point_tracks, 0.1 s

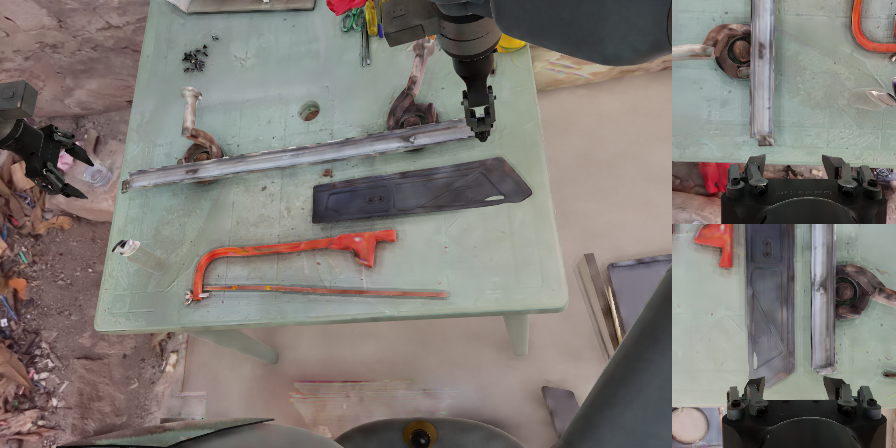R 204 -149 802, 29 36 89, -1 -92 38, 64. L -431 -76 981, 29 37 88, 1 92 -38, 63. Camera 859, -29 -37 -88
0: (474.0, 66.4, 0.695)
1: (483.8, 144.2, 0.786)
2: (477.2, 93.3, 0.818)
10: (33.5, 146.2, 0.875)
11: (82.6, 201.9, 0.965)
12: (90.3, 158.9, 0.997)

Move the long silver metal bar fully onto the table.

done
